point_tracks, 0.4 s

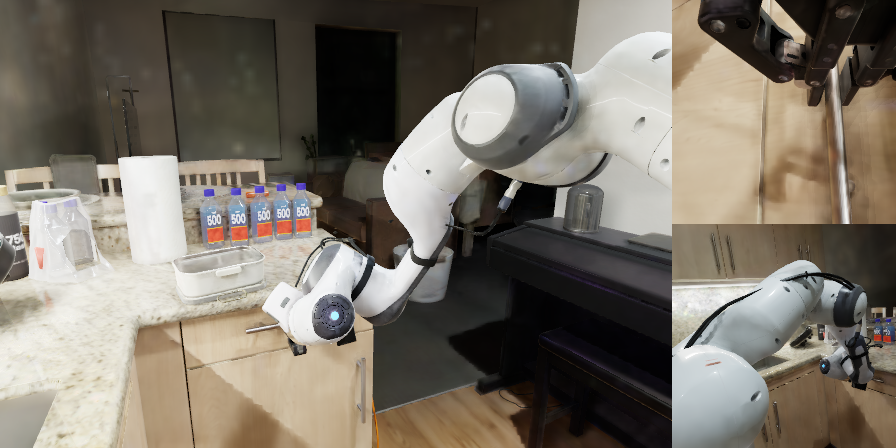R -112 234 926, -32 27 91, -19 -96 22, 19. Camera 358, -1 -97 -24
0: (300.0, 322.3, 0.816)
1: (289.3, 333.1, 0.921)
2: (286.5, 316.1, 0.930)

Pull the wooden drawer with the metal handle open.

0: (304.3, 328.8, 0.791)
1: (292.1, 334.8, 0.898)
2: (290.6, 325.9, 0.902)
